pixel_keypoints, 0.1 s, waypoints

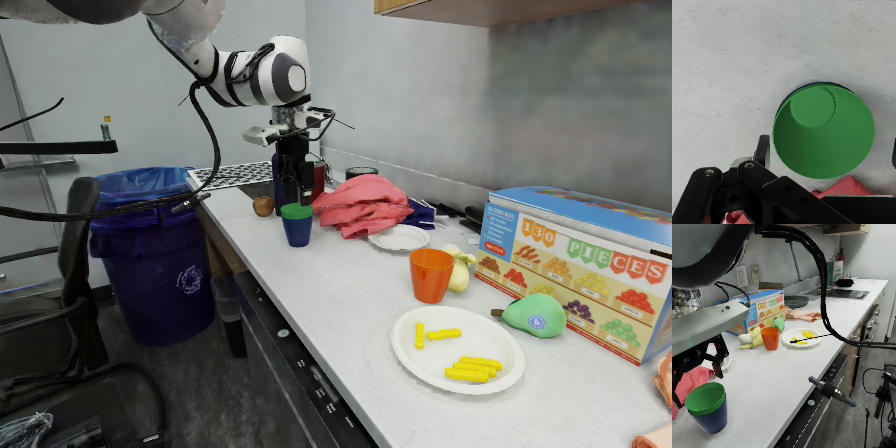R -95 -55 820, 1 94 35, -53 -29 79, 88. Camera 357, -1 -93 -37

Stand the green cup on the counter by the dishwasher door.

R458403500471486503452468502
